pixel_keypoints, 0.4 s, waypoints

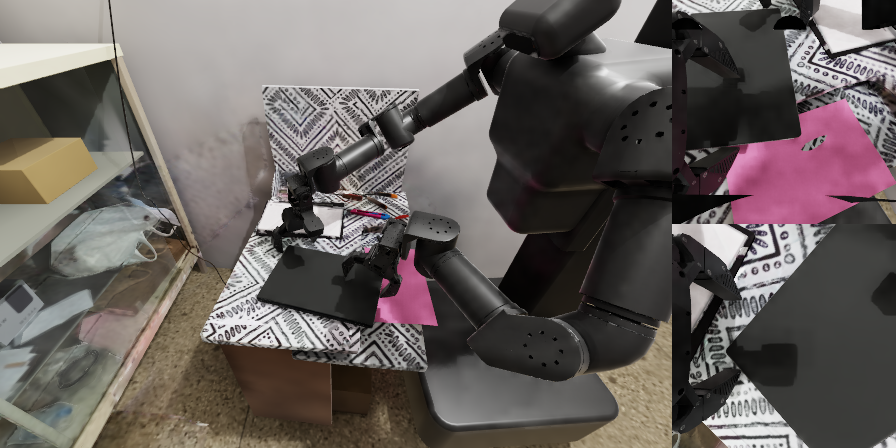R -134 85 979, -9 71 70, -88 27 -39, 108. L 76 183 830, -29 61 73, 86 50 -7, 108. Camera 734, 0 -78 -62

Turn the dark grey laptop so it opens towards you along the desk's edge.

R477497517494528505460542516 L532572449533623452498578464
